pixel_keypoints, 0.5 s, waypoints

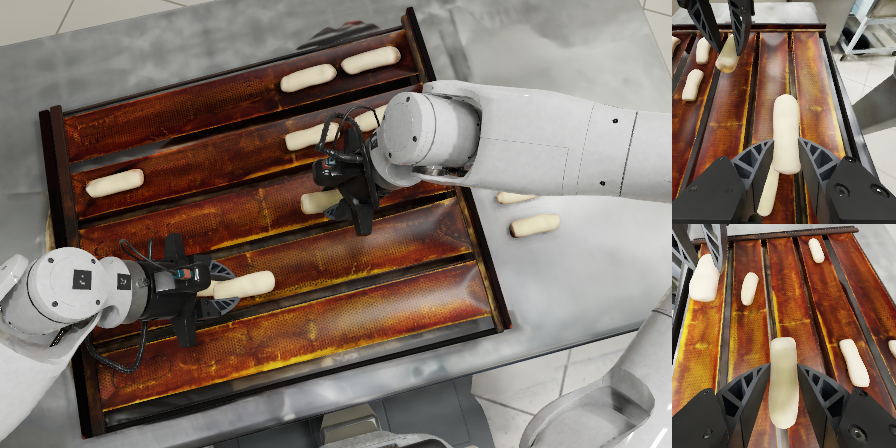R -5 -36 824, -48 26 84, -11 -96 24, 31. L -151 94 795, 59 8 80, 21 95 -24, 32. Camera 940, 0 -24 -97

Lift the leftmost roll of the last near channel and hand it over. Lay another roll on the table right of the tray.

R656412505600478503595434502 L394542523462565516455518514
